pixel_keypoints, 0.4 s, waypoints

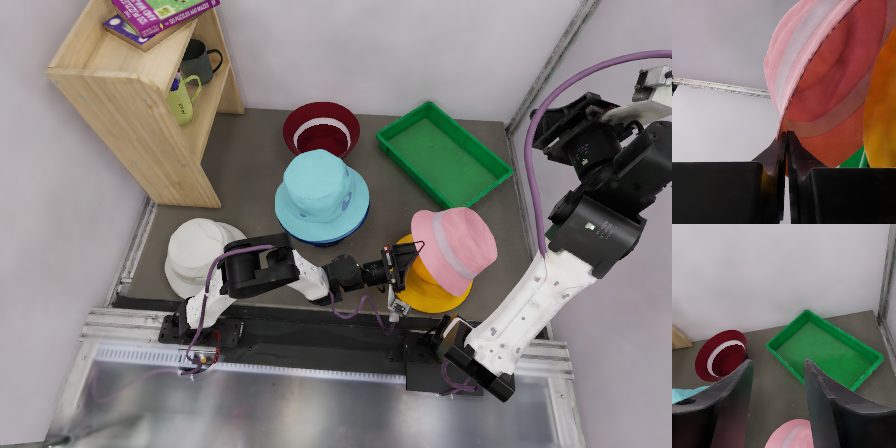R 343 -171 576, 1 -86 51, 95 17 27, 40. L 196 56 843, 96 -24 -13, 22 40 89, 0. Camera 958, 0 -47 -88

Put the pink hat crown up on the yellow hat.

R738429501697332500730347502 L526564528573550528573544522
